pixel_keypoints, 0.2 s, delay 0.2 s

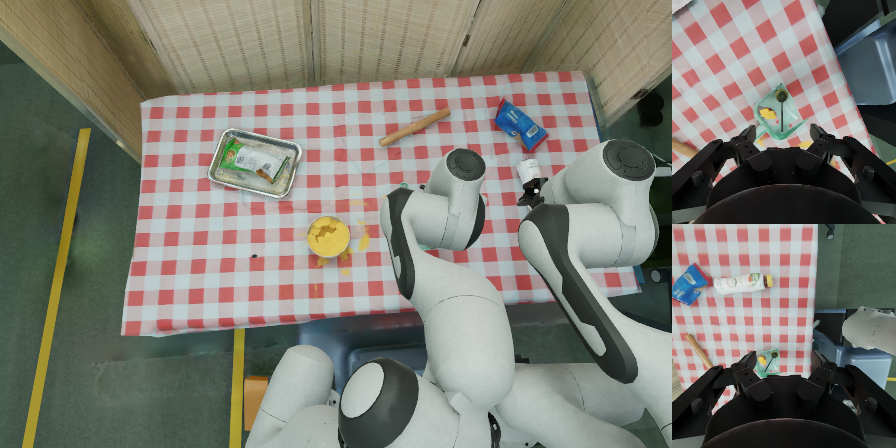R 398 2 909, -1 27 96, 6 96 -27, 85. L 225 -10 1071, -1 29 96, -42 87 -26, 85. Camera 1175, 0 -29 -96

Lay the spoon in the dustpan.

done
